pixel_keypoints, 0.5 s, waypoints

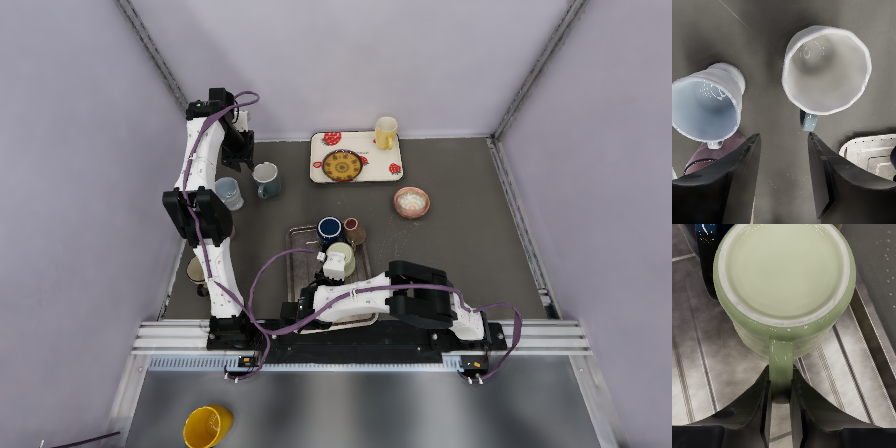R 0 158 834, 21 -52 83, 98 15 -16, 13. L -280 -179 882, 5 15 99, 100 -2 -4, 39. Camera 852, -4 -48 -88

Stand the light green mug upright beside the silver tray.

R491620451498571455505573457 L394391500421414500400415500
